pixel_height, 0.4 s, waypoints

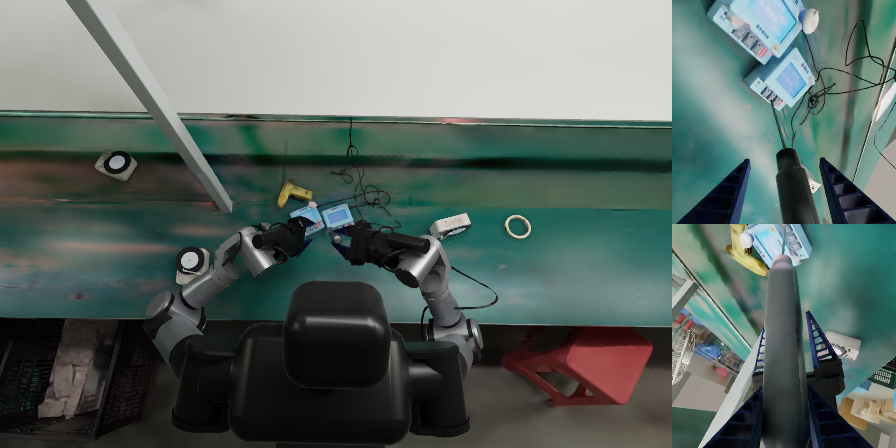R 9 979 310, -64 65 41, -14 42 -90, 33. L -69 1075 361, 42 78 47, 19 -58 79, 56. Camera 1282, 1 94 34, 100 -1 0

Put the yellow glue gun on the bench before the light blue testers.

R374236316473530530467 L304223148526542536501
